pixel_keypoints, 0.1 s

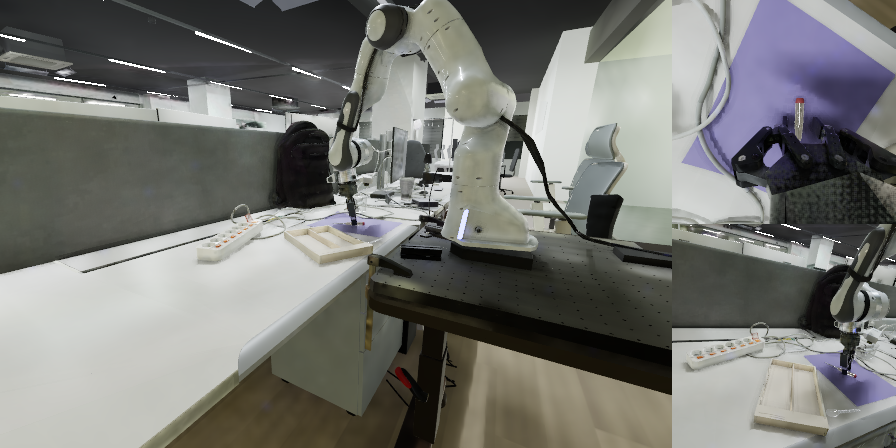R 75 -10 1201, 19 95 23, -4 24 -97, 49. Camera 300, 1 -97 -24

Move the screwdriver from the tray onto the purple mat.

R513450497518488512518497480
